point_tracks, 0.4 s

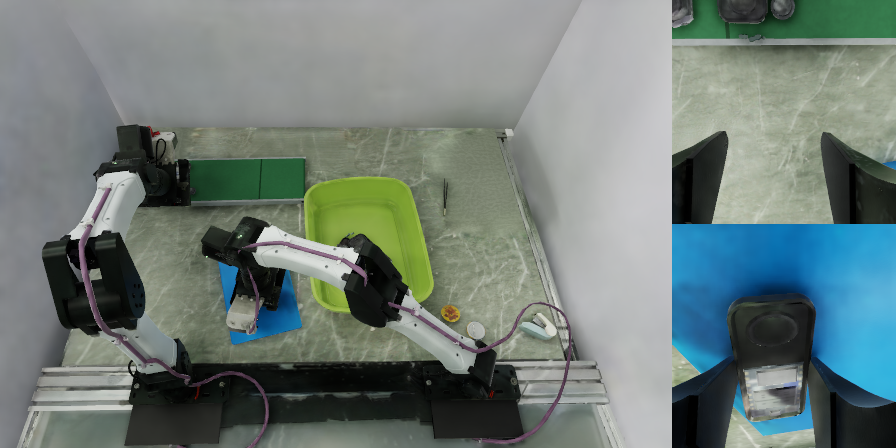R -165 143 979, -4 60 80, -99 -12 4, 47. L -383 -56 985, -4 -3 100, 100 -3 4, 67. Camera 942, 2 -53 -85
0: (259.6, 257.9, 0.883)
1: (279.2, 287.1, 0.977)
2: (250.7, 283.4, 0.980)
10: (152.5, 198.5, 0.865)
11: (191.3, 199.7, 0.987)
12: (153.6, 200.6, 0.983)

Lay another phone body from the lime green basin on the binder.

0: (258.1, 260.9, 0.883)
1: (274.1, 289.3, 0.978)
2: (252.8, 287.4, 0.979)
10: (153.0, 199.0, 0.869)
11: (192.2, 200.6, 0.990)
12: (154.3, 201.5, 0.987)
